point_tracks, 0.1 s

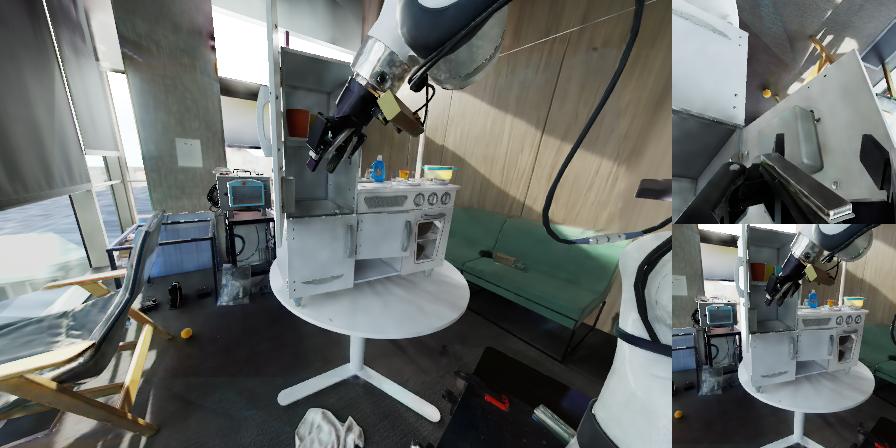R -31 -117 447, -52 69 50, -58 14 -80, 58. Camera 88, 3 -96 -28
0: (354.0, 112.9, 0.387)
1: (332.5, 168.8, 0.479)
2: (308.3, 166.1, 0.416)

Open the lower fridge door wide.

0: (355.1, 126.6, 0.423)
1: (339.8, 178.1, 0.514)
2: (317.1, 177.2, 0.460)
